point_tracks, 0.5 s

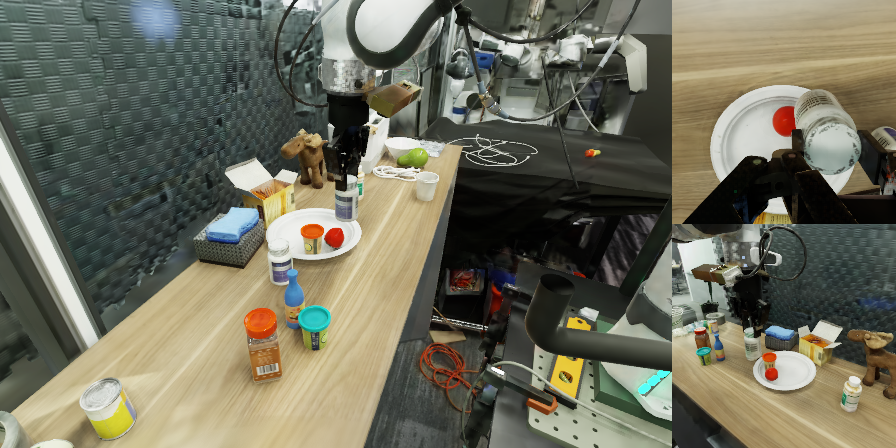R 21 -82 690, 0 85 53, -48 47 -75, 39. Camera 470, 0 -85 -52
0: (347.8, 117.2, 0.627)
1: (353.8, 175.2, 0.712)
2: (339.7, 187.0, 0.668)

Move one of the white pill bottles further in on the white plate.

0: (304.0, 120.9, 0.670)
1: (309.6, 178.9, 0.740)
2: (304.4, 182.6, 0.725)
